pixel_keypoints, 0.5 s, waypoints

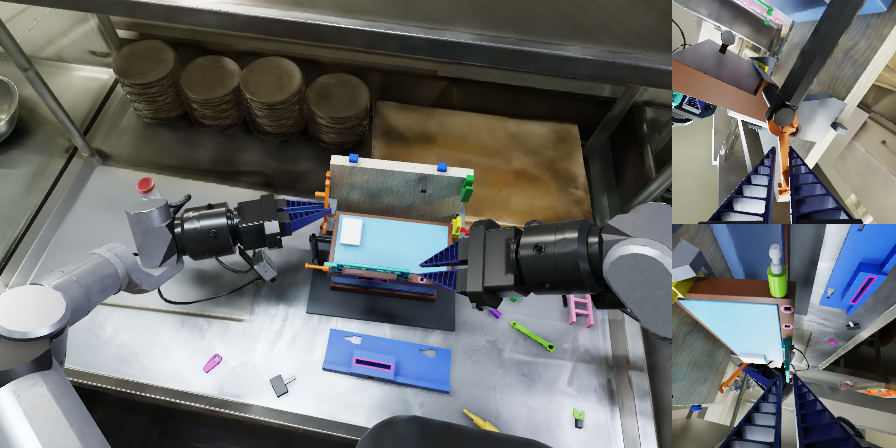R 135 70 698, -65 15 74, -13 95 -30, 13. L -19 -24 788, 98 -14 14, -19 -52 83, 15. Camera 851, 0 -51 -86

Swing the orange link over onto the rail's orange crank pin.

R662559500591555499589583501 L415494494486475483489496496
